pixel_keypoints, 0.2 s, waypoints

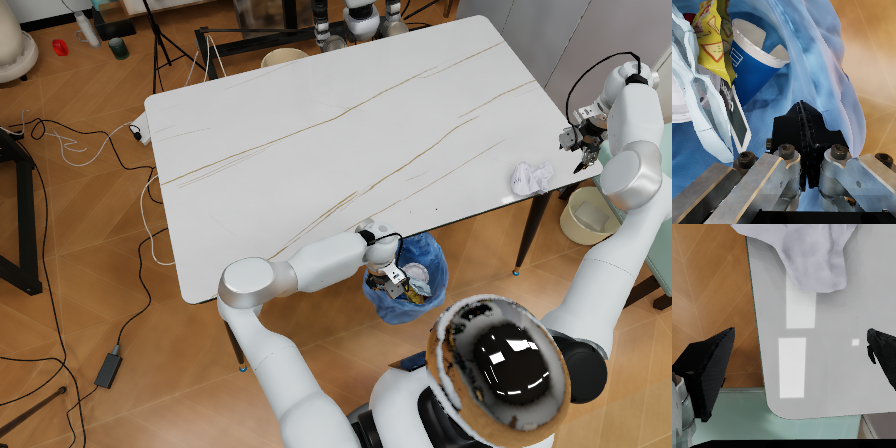R 666 -183 1349, -1 45 89, -28 -86 43, 85. L 139 194 1378, 14 50 86, -82 55 -19, 4. Camera 1936, 0 -48 -88

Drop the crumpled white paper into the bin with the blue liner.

R748375521736432522720392518 L545574500545601501549596499
